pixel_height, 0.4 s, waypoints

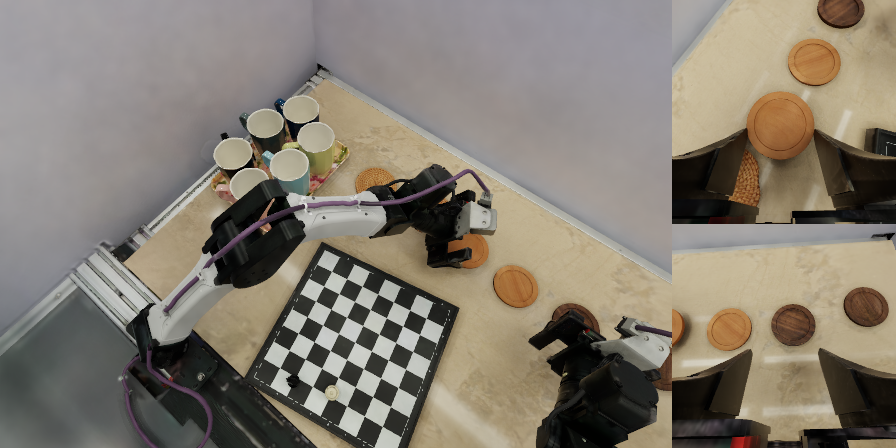R 420 671 79, 59 46 67, 75 0 -66, 88. L 260 722 284, 85 50 -17, -20 1 -98, 88. Camera 762, -1 91 42, 100 1 0

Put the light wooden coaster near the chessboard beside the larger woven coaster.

R577342091500500500501 L458247021500499501501
